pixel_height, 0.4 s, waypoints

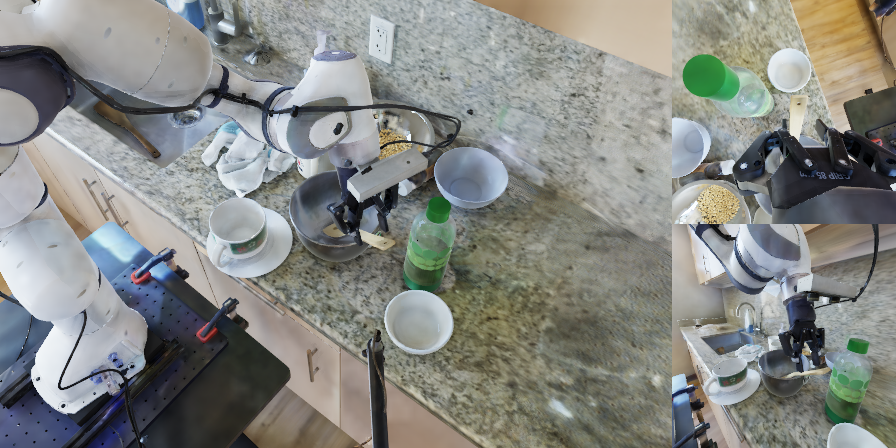R 61 833 582, 19 93 -30, -84 0 -54, 54. Camera 1181, 0 81 59, 100 1 0

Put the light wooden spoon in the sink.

R376241328499500499496
